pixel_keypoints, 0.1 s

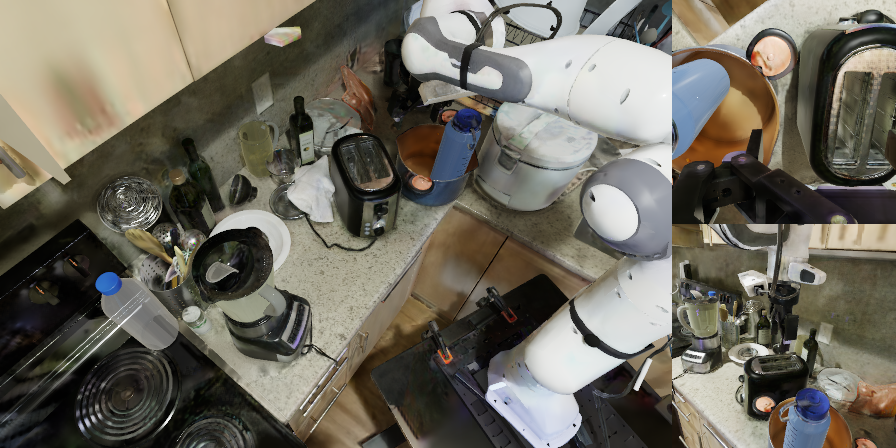R 188 -236 994, -5 57 82, -94 24 -22, 88. Camera 1032, 0 -55 -84

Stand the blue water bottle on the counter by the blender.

R623261509629318507592332513
